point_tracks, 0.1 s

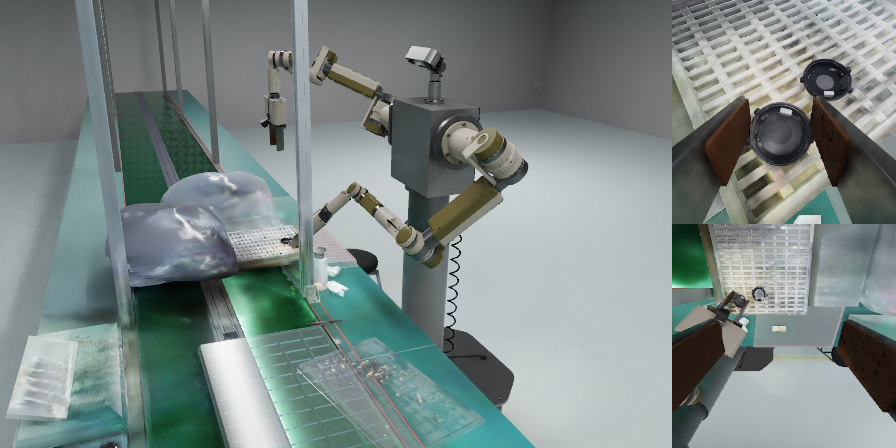R -214 -289 2138, 1 94 35, -34 -32 88, 84. L -147 62 2132, -69 60 40, 23 -34 91, 44. Camera 924, 0 -94 -34
0: (275.3, 110.9, 2.097)
1: (280.6, 147.2, 2.092)
2: (273.4, 141.4, 2.184)
10: (317.8, 221.0, 2.084)
11: (297.7, 237.9, 2.161)
12: (292.6, 244.4, 2.103)

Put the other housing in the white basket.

10: (317.8, 222.4, 2.086)
11: (297.3, 239.9, 2.158)
12: (293.0, 245.3, 2.109)
